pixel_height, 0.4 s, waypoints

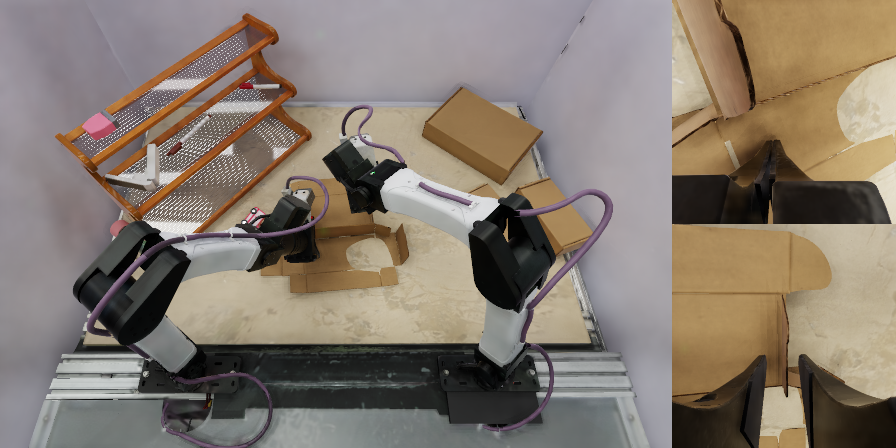R 78 763 488, 9 77 63, 97 -21 11, 28. L -45 842 388, 39 79 47, 92 -37 -14, 0. Camera 861, 0 88 48, 100 -1 0

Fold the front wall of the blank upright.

R367199101501501501500 L314254016498501502500
